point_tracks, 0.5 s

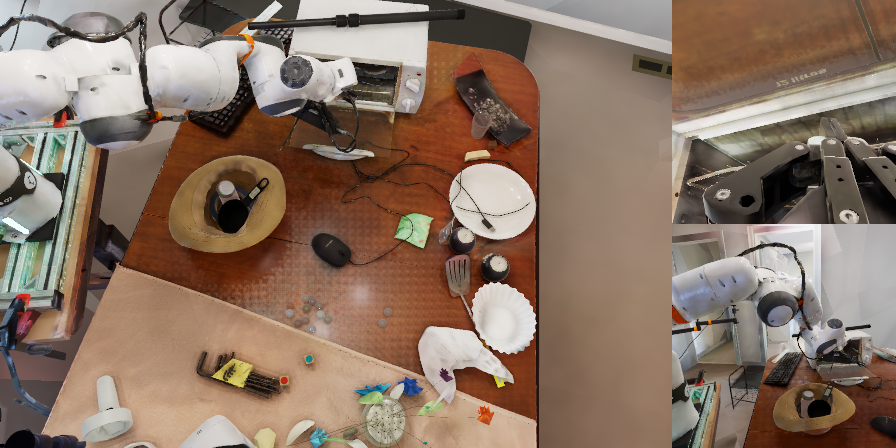R 21 -364 1297, 31 -13 94, -85 -48 22, 0. Camera 1078, 0 -43 -90
0: (329.6, 87.7, 1.184)
1: (346.6, 95.6, 1.295)
2: (340.5, 92.6, 1.300)

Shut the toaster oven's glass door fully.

0: (333.6, 105.1, 1.140)
1: (351.1, 111.4, 1.250)
2: (344.7, 108.2, 1.255)
